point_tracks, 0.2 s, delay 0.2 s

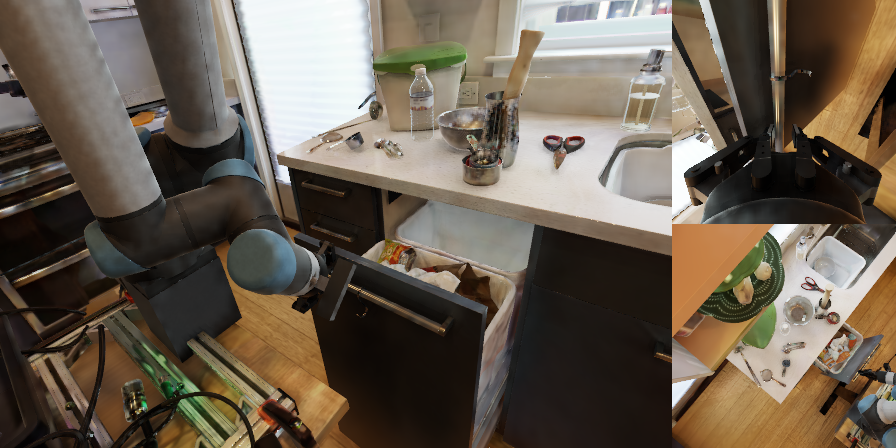R -21 108 700, 25 22 94, -40 91 -11, 28. Camera 369, -13 -85 -51
0: (304.6, 273.7, 0.587)
1: (329.9, 267.9, 0.703)
2: (320.2, 290.5, 0.698)

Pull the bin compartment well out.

0: (291.4, 283.5, 0.569)
1: (319.4, 276.6, 0.685)
2: (309.1, 299.8, 0.679)
